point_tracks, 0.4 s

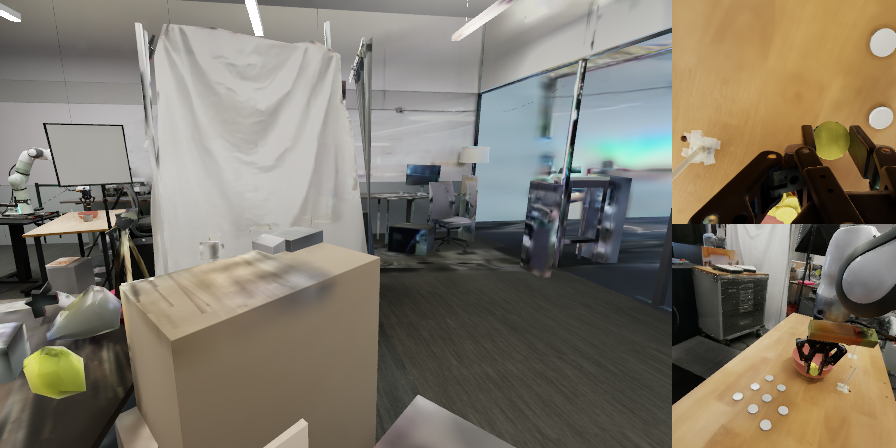R -2573 -188 3381, 2 98 20, 72 -15 68, 27. Camera 615, 0 -98 -20
0: (86.6, 194.4, 3.357)
1: (85.8, 206.2, 3.365)
2: (91.4, 205.6, 3.397)

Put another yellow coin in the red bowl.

0: (86.7, 196.1, 3.255)
1: (87.4, 208.1, 3.272)
2: (89.9, 207.9, 3.286)
